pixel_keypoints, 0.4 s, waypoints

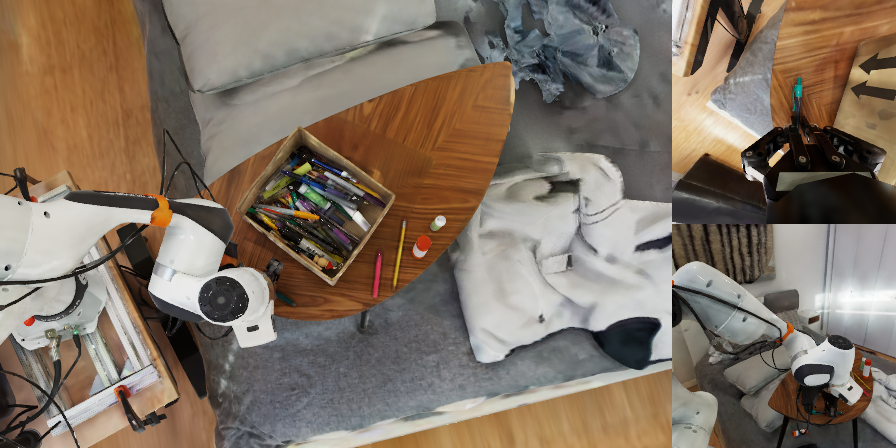R -133 128 1273, 8 5 100, 51 -86 1, 9. Camera 1290, 0 -18 -98

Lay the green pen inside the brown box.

R416604474426605477431592477
